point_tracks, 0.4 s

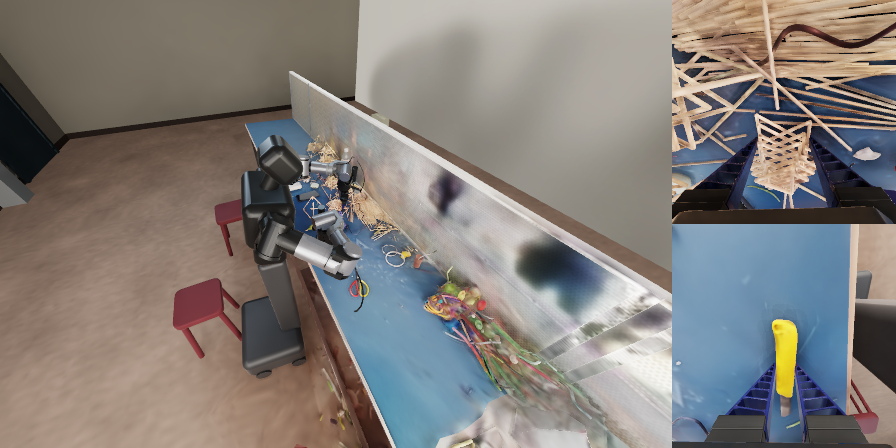R -53 174 1252, 0 74 67, -98 14 -15, 28. L 40 -134 1580, -2 65 76, 15 75 -64, 75. Camera 993, 0 -73 -68
0: (325.6, 240.8, 1.171)
1: (330.6, 255.2, 1.256)
2: (322.0, 256.7, 1.248)
10: (342.5, 191.3, 1.489)
11: (343.0, 209.4, 1.550)
12: (340.7, 199.8, 1.611)

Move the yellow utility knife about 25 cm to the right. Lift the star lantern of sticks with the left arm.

0: (325.4, 235.9, 1.149)
1: (330.2, 250.9, 1.233)
2: (322.2, 252.3, 1.227)
10: (342.7, 187.7, 1.470)
11: (343.3, 206.0, 1.532)
12: (341.0, 196.8, 1.590)
